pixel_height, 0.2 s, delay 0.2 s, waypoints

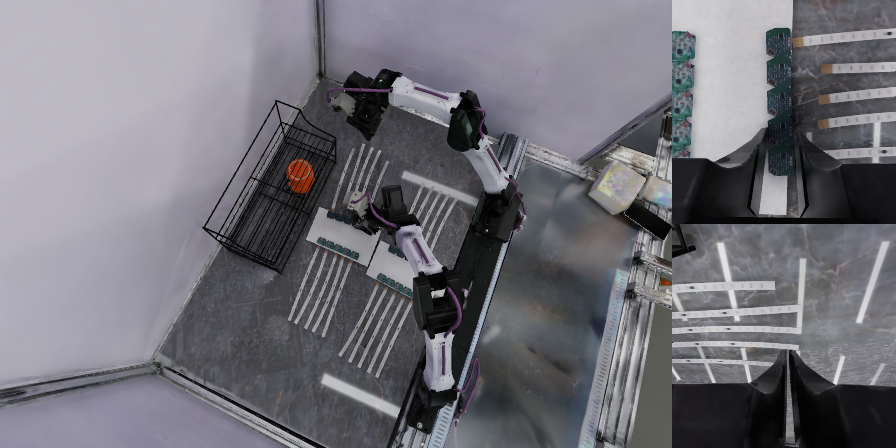R 109 1063 652, -23 97 1, 39 8 92, 1. L 76 1116 366, -71 65 26, 35 0 94, 23. Camera 1142, 1 95 31, 100 -1 0

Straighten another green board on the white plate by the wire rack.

R366145063484544486506 L357223025499501500477
